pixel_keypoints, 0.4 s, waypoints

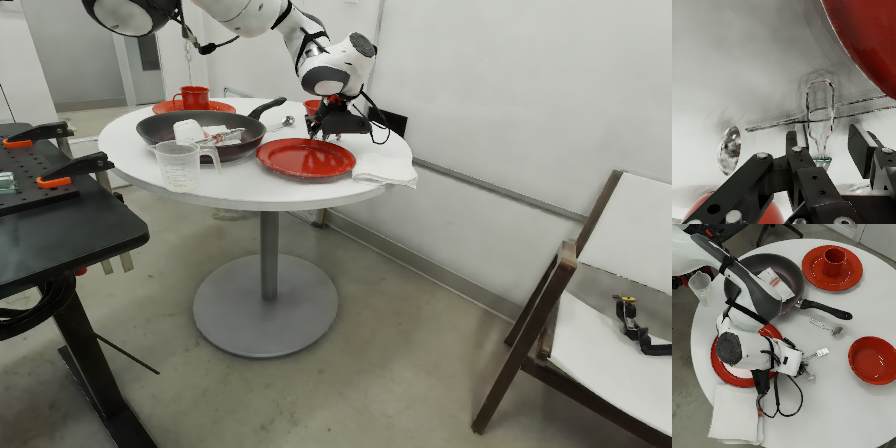R -53 -270 1036, -33 38 86, -91 10 -39, 36. Camera 340, 11 -84 -53

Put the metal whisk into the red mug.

R495332504487371497481371511
